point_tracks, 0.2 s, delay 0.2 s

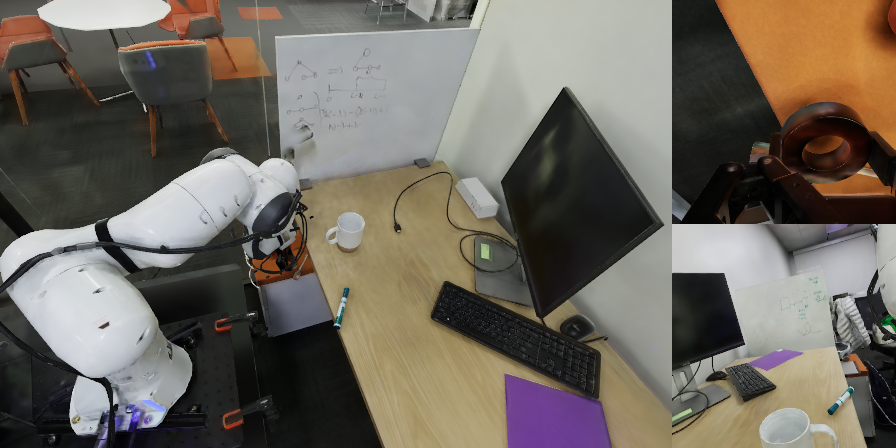R -184 150 1315, 18 67 72, 5 -74 68, 66. Camera 892, 8 -67 -74
0: (280.0, 243.0, 1.229)
1: (287.6, 271.5, 1.286)
2: (290.7, 253.6, 1.344)

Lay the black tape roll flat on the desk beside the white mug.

0: (276.2, 233.5, 1.124)
1: (282.4, 259.6, 1.200)
2: (282.8, 249.4, 1.230)
